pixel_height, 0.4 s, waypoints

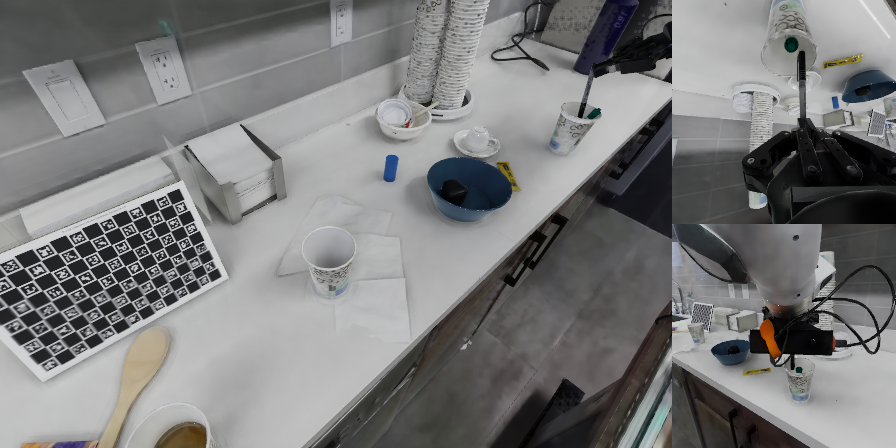R 588 337 784, -76 60 25, -32 -1 -95, 8. Camera 556, 1 73 68, 100 -1 0

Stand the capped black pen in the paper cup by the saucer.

R587092167501502498492
